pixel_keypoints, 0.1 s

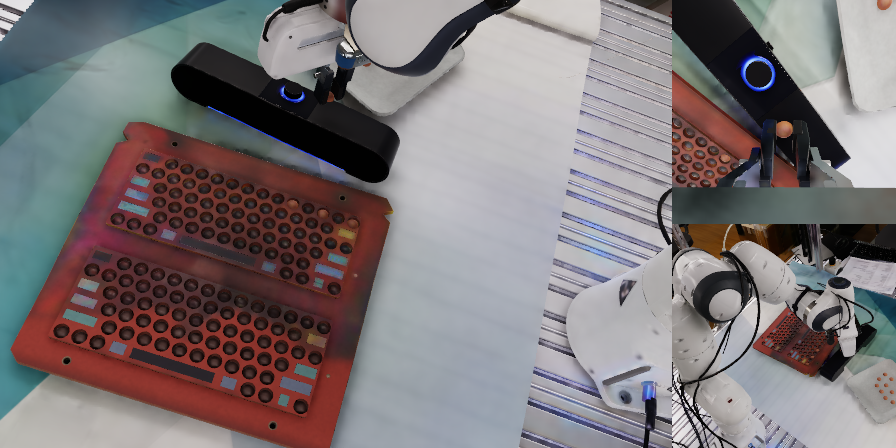R -8 -166 814, -18 47 86, 86 -35 37, 14. Camera 733, 18 -47 -87

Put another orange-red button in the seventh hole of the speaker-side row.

R495230458467340465490332462
